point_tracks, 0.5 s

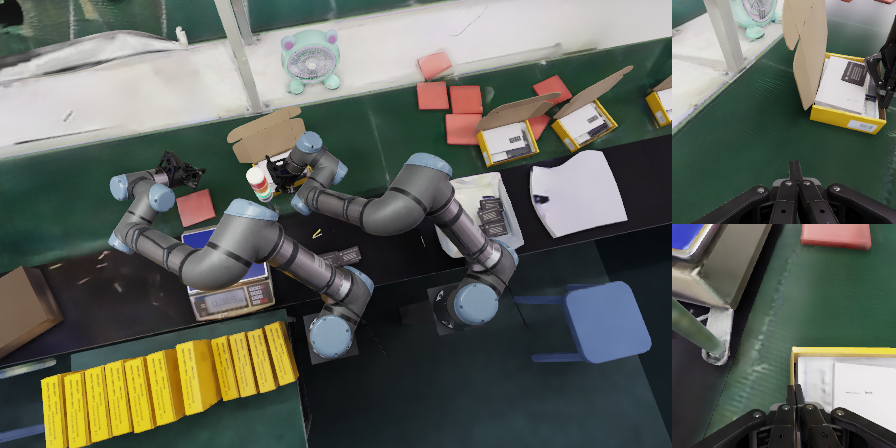R -223 -134 1513, -46 43 78, -45 -87 22, 3. L -485 -191 1418, 51 -27 82, 68 71 -19, 0. Camera 1485, 1 -25 -97
0: (289.6, 172.7, 1.420)
1: (279.5, 191.9, 1.510)
2: (277.0, 186.7, 1.516)
10: (174.0, 177.0, 1.320)
11: (203.8, 173.1, 1.416)
12: (200.5, 169.3, 1.420)

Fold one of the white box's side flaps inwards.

0: (289.6, 172.7, 1.420)
1: (279.3, 191.5, 1.511)
2: (277.1, 187.1, 1.515)
10: (198.8, 157.0, 1.387)
11: (228.2, 154.6, 1.473)
12: (225.4, 150.6, 1.477)
